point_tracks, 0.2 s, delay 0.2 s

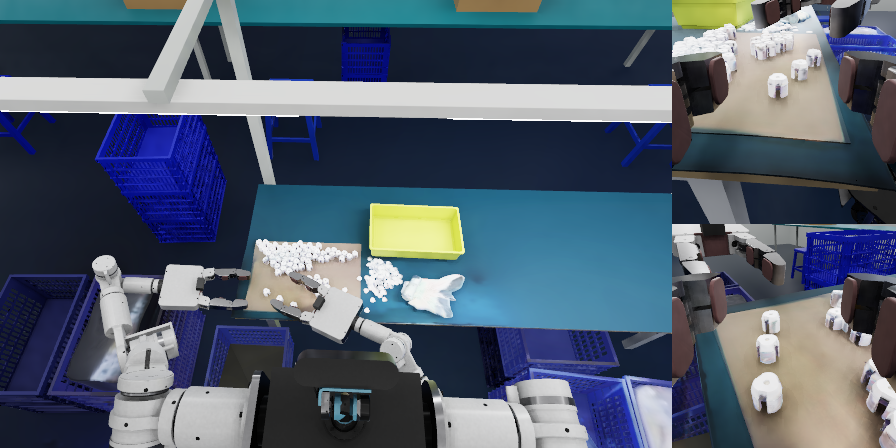R -185 234 1350, -86 -30 41, 49 -70 51, 101. L -323 236 1376, 98 6 17, 4 85 -53, 100. Camera 1332, -1 -55 -83
0: (312.0, 303.3, 1.301)
1: (273.7, 304.1, 1.319)
2: (293.0, 276.9, 1.381)
10: (211.7, 288.6, 1.355)
11: (244.9, 305.7, 1.344)
12: (247.7, 274.5, 1.408)

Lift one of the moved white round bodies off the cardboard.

0: (295.4, 302.6, 1.322)
1: (258.0, 303.7, 1.340)
2: (277.5, 276.9, 1.403)
10: (211.6, 288.3, 1.355)
11: (244.8, 305.6, 1.344)
12: (247.7, 274.1, 1.408)
